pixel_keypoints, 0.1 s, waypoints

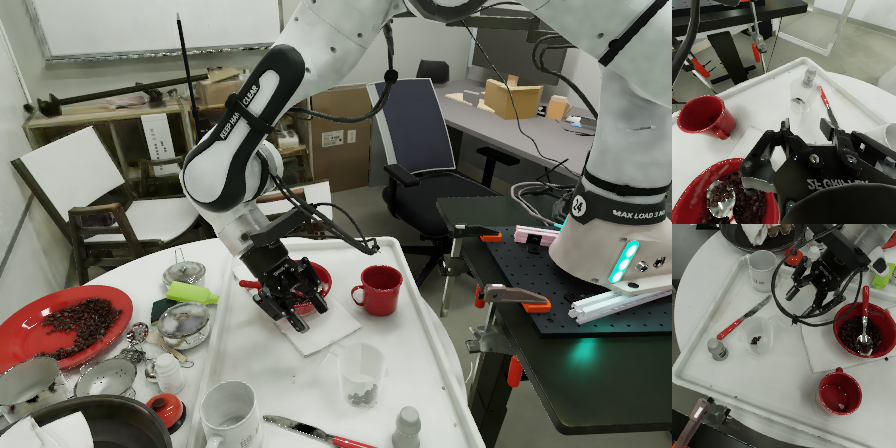R -41 166 709, 61 79 -1, -51 39 -76, 54. Camera 626, 0 -86 -51

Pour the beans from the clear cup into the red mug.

R426573490482632485460668492
